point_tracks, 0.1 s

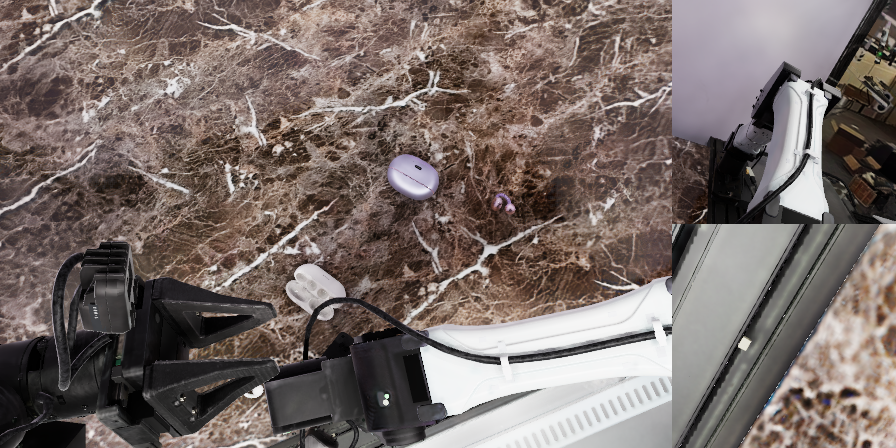R 19 194 716, -10 32 94, -80 -59 12, 26. L -52 77 408, 98 -20 -9, 9 76 -65, 40. Camera 753, 0 -19 -98
0: (367.6, 382.9, 0.603)
1: (368.2, 403.6, 0.713)
2: (336.5, 379.1, 0.718)
10: (86.6, 372.0, 0.419)
11: (258.1, 382.2, 0.389)
12: (257.1, 301.8, 0.428)

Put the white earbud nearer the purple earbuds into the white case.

0: (366.8, 383.4, 0.601)
1: (366.2, 403.0, 0.711)
2: (337.1, 380.6, 0.716)
10: (86.4, 371.9, 0.419)
11: (257.9, 382.3, 0.389)
12: (256.8, 301.5, 0.428)
